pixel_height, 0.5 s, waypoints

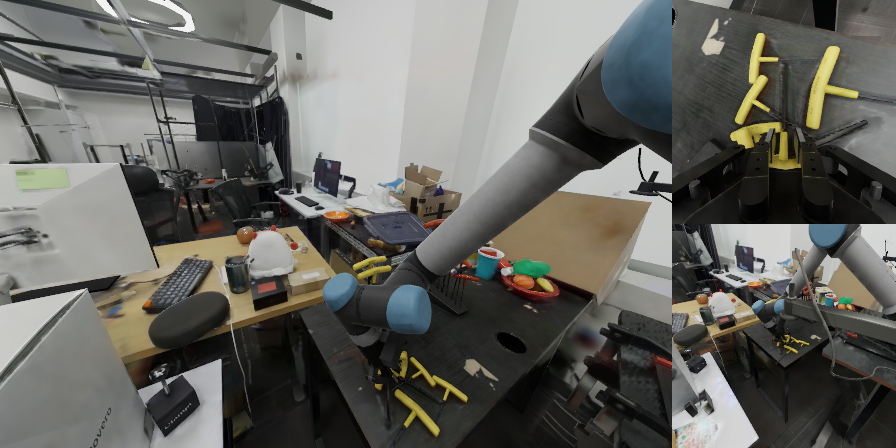R 147 528 361, 48 88 3, -52 32 -80, 22. Camera 568, 0 36 93, 100 -1 0

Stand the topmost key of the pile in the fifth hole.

R395371039500500500499
